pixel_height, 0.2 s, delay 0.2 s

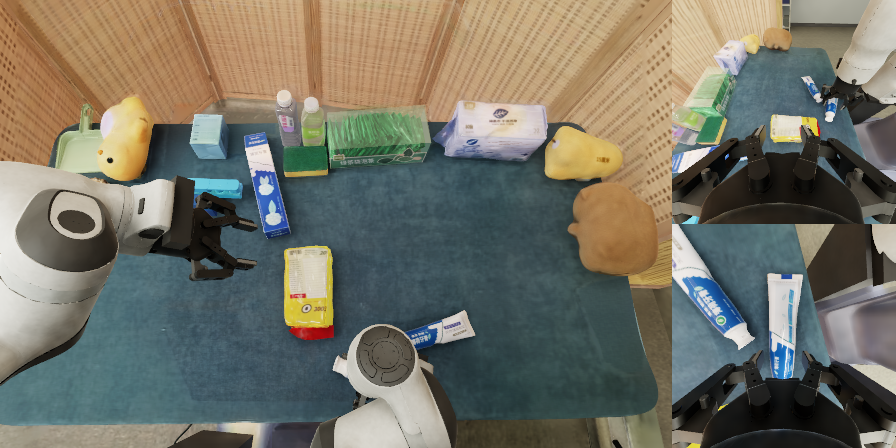R 70 791 -16, 2 100 -8, -33 -7 -94, 60. L -143 595 188, 71 70 4, 6 0 -100, 55. Camera 831, 1 93 35, 100 -1 0

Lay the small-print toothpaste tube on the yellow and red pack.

R368376024502500498499 L247245236500500500501
